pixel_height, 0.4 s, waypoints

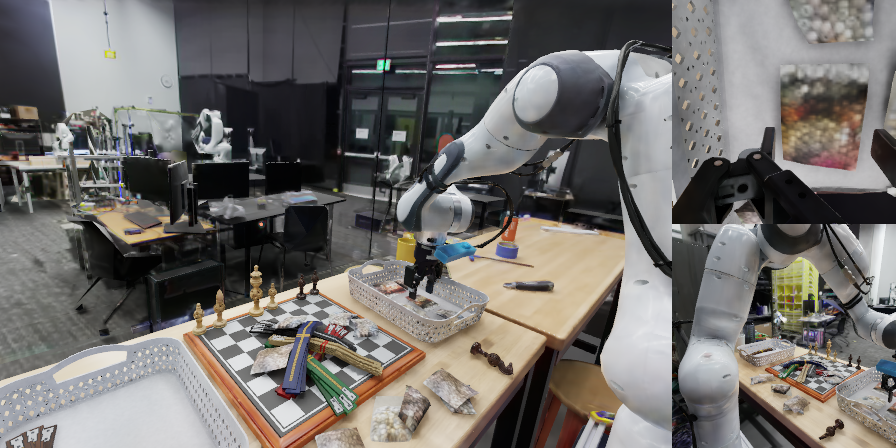R 273 414 866, 0 100 1, -80 0 -60, 68. Camera 443, 1 24 97, 100 -6 0

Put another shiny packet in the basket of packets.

R405270120497476502515
